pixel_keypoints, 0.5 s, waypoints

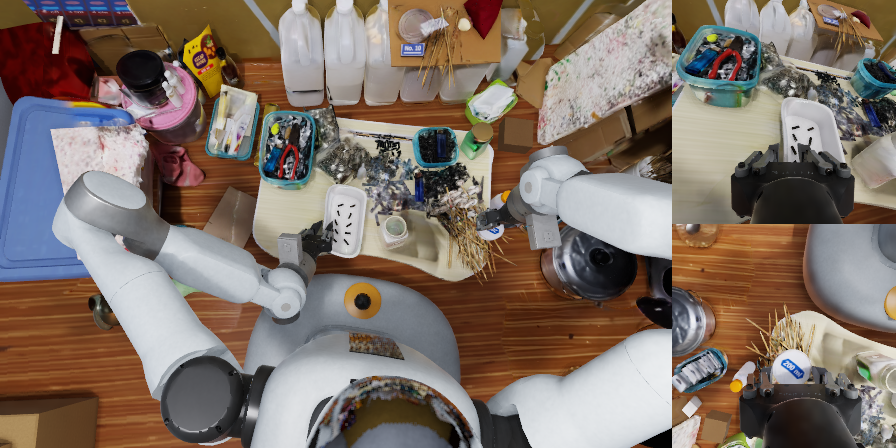R 350 7 986, 0 23 97, -99 11 -3, 56. L -25 -1 1107, 28 -47 84, 96 7 -28, 27. Camera 1128, 0 -24 -97

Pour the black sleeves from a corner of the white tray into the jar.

R675485500661503499646506501 L475535513498500513483499511
